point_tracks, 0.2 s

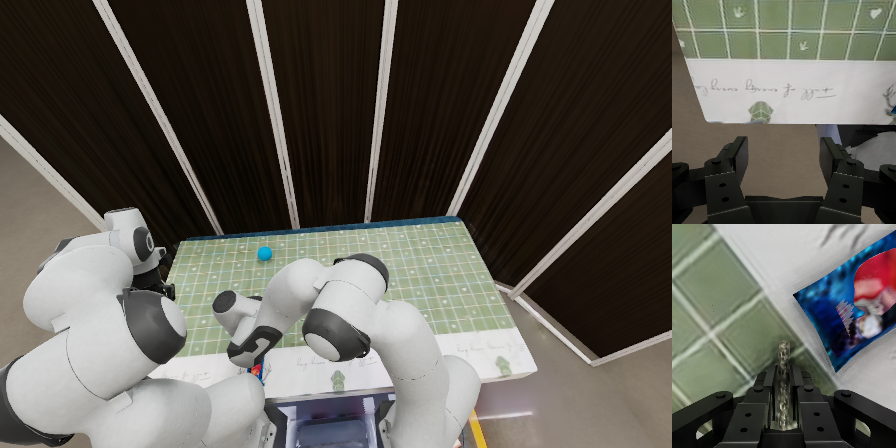R -301 427 1016, 2 65 76, -52 65 -55, 10. L -548 269 856, 6 93 36, 100 -8 4, 50. Camera 1064, -2 -65 -76
0: (244.6, 329.0, 0.925)
1: (256.2, 337.5, 1.024)
2: (250.6, 344.7, 1.008)
10: (145.5, 278.2, 0.813)
11: (169.2, 310.6, 0.858)
12: (146.0, 312.8, 0.855)

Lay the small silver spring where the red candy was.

0: (245.8, 328.3, 0.929)
1: (256.4, 337.9, 1.025)
2: (252.7, 342.8, 1.014)
10: (145.5, 278.1, 0.813)
11: (169.2, 310.6, 0.858)
12: (146.0, 312.7, 0.855)
